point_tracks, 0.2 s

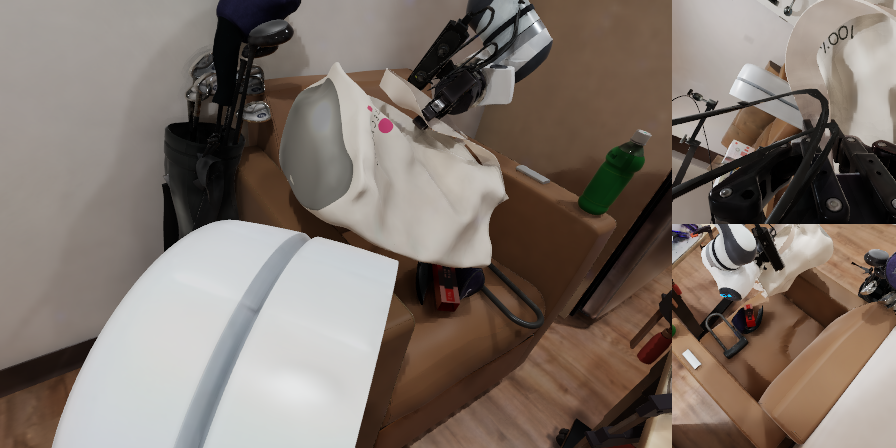R 146 -175 627, -59 52 -63, -45 43 78, 16. Camera 482, 9 -79 -60
0: (453.7, 95.2, 0.702)
1: (432.2, 110.3, 0.613)
2: (418.1, 124.5, 0.641)

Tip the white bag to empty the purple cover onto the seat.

0: (436.6, 83.2, 0.656)
1: (413.0, 122.3, 0.589)
2: (406.9, 130.0, 0.607)
